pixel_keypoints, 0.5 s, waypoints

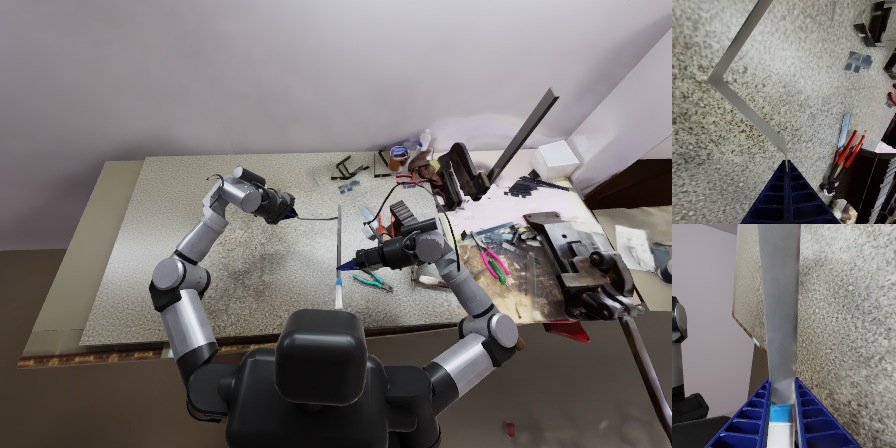R 15 138 929, -87 22 43, 48 22 85, 23. L -144 -32 1058, 42 15 89, 67 -71 -20, 3. Camera 1046, 1 -49 -87

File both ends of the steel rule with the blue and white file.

R538522521502533531506534510 L439476500461485501459488499
